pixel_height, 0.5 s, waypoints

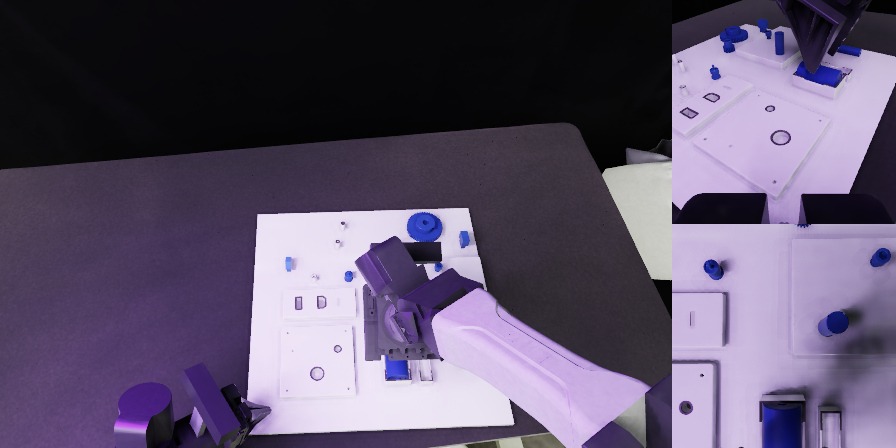R 88 758 297, -2 92 38, 100 1 3, 57. L -107 798 224, 75 38 54, 58 2 -81, 0. Camera 814, 0 82 57, 100 0 0

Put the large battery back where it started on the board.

R396356042498499499499 L262419008496499502500
